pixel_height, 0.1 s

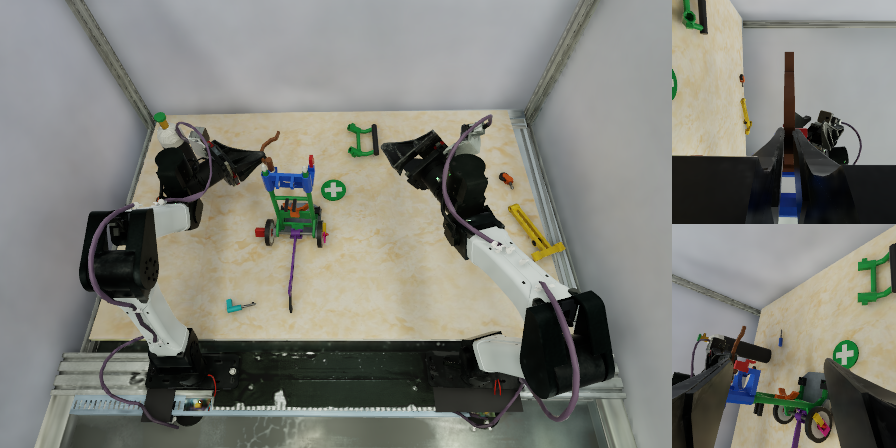R 105 682 553, -40 9 91, 55 82 16, 76. L -205 735 601, 76 1 66, 1 -100 0, 8. Camera 946, -3 87 49, 100 4 0

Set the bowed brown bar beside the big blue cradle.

R398153265500500500501 L259157206500501500492
